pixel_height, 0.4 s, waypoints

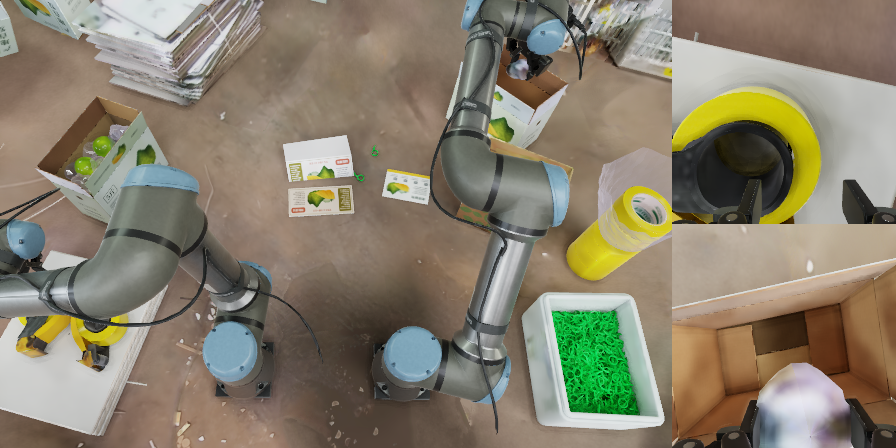R 508 965 986, 12 99 11, 55 3 -83, 58. L -747 1107 417, 0 100 0, 2 0 100, 54. Camera 1269, -1 89 46, 100 1 0

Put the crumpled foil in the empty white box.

R507102150497478498460 L039283162500500500499
